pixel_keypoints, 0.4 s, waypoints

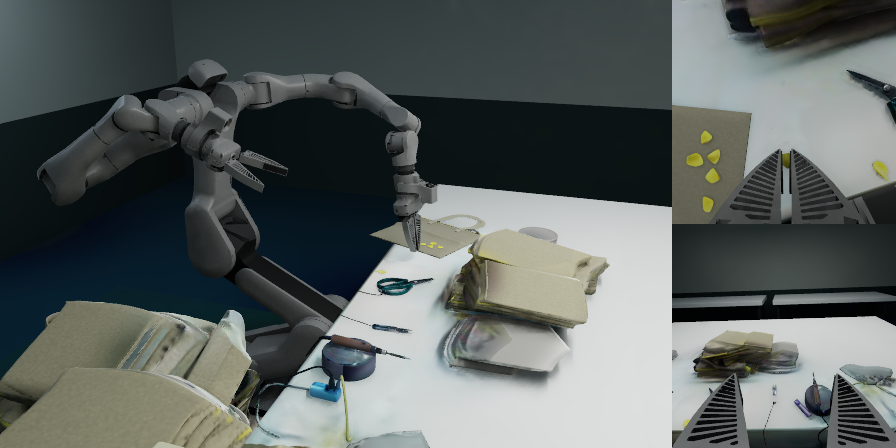R -152 -108 1529, 87 46 -16, -35 35 -87, 119. L 249 73 2029, 14 96 24, -61 27 -75, 9. Camera 808, 0 -94 -34

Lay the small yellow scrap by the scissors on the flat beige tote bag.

L582468540584521542586518538
